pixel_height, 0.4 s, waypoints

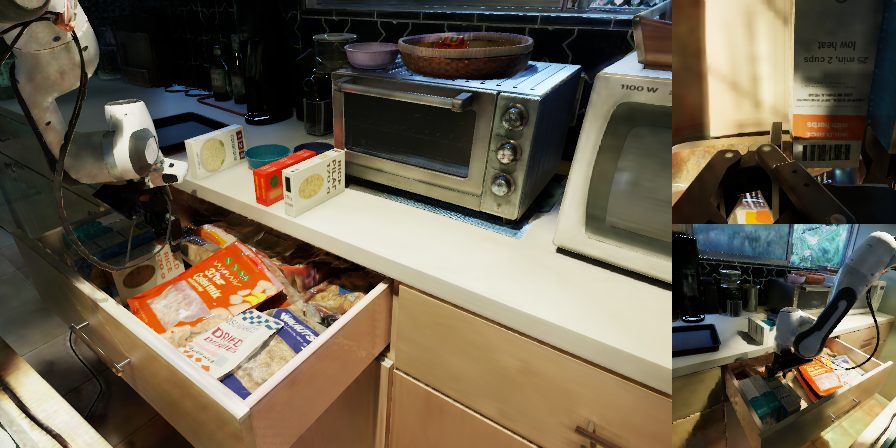R -417 551 903, 3 100 5, -75 -1 66, 64. Camera 673, -1 49 87, 100 3 0

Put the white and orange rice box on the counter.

R165245124499500499496
